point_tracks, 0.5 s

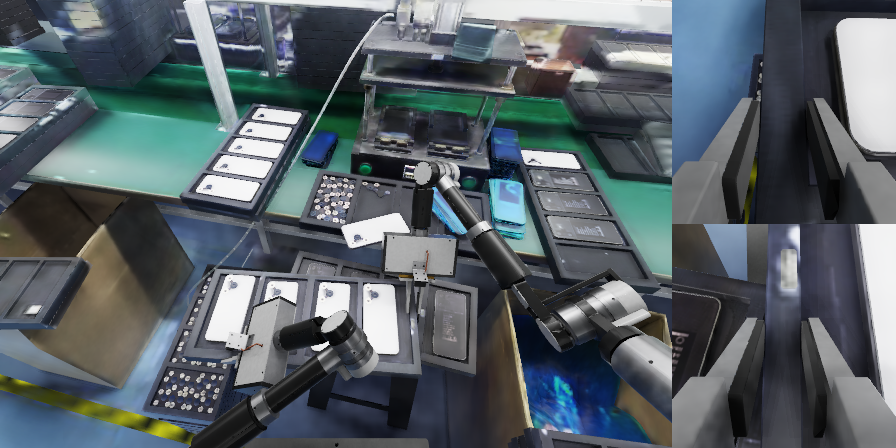R 171 183 708, -4 99 16, -100 -5 5, 15. L -215 263 646, -74 37 56, 8 -77 63, 19. Base. Head 0 50. Camera 653, 0 -65 -76
0: (417.9, 254.1, 0.688)
1: (421.2, 307.2, 0.707)
2: (405.3, 306.2, 0.709)
10: (266.3, 344.3, 0.579)
11: (232.1, 344.5, 0.658)
12: (226.6, 364.3, 0.634)
base: (0.000, 0.000, 0.000)
head: (0.000, 0.872)

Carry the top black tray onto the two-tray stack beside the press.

0: (417.9, 254.2, 0.688)
1: (417.8, 307.2, 0.707)
2: (408.7, 306.6, 0.708)
10: (266.2, 344.3, 0.580)
11: (230.7, 349.2, 0.653)
12: (227.8, 359.3, 0.640)
base: (0.000, 0.020, 0.030)
head: (0.000, 0.871)
